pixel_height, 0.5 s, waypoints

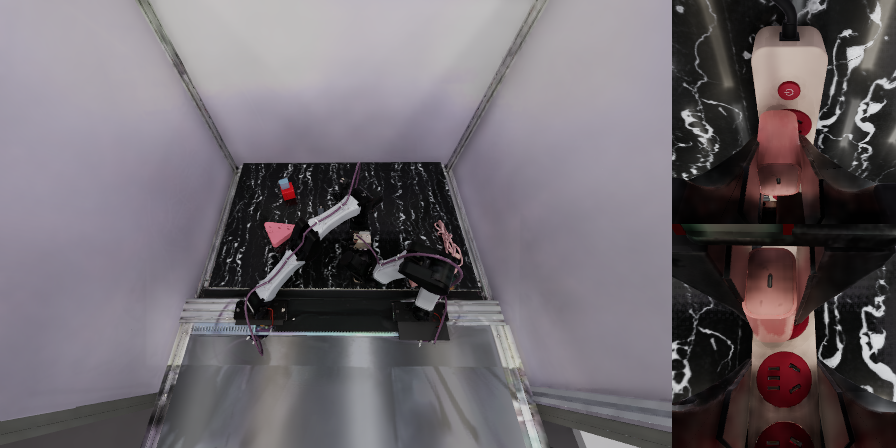R 84 939 427, 3 39 92, 100 -1 -3, 47. L 78 911 471, 0 100 9, 100 1 -3, 27. Camera 964, -1 86 50, 100 2 0

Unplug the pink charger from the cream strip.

R361251008494497493456 L358230107507500491473
